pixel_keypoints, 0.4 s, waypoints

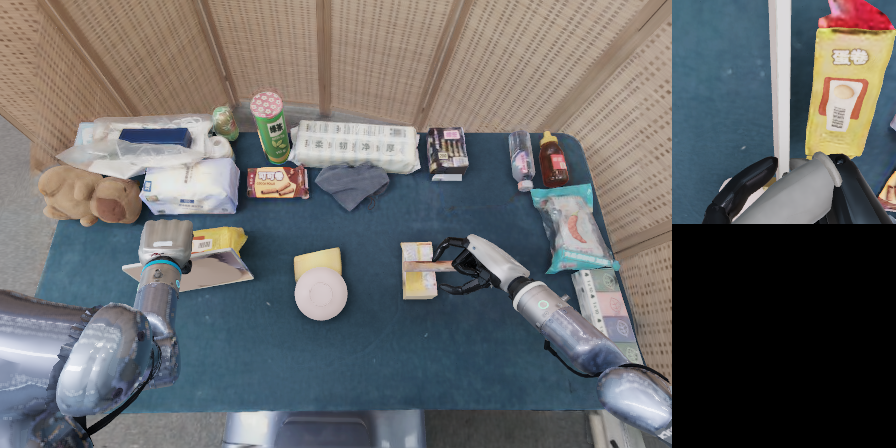R 190 89 663, -88 31 36, -14 -89 43, 43, tips -26 96 115, -48 134 134, -43 84 83, -61 79 77, -73 80 61. L -295 70 722, 18 40 90, -18 -89 43, 7, tips 11 100 108, 34 115 137, 29 76 82, 46 81 73, 59 83 56. Camera 860, 1 -37 -93

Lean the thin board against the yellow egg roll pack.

R671545500607599498598546502t500500499i500499500 L316515508354541505354554509i500500500
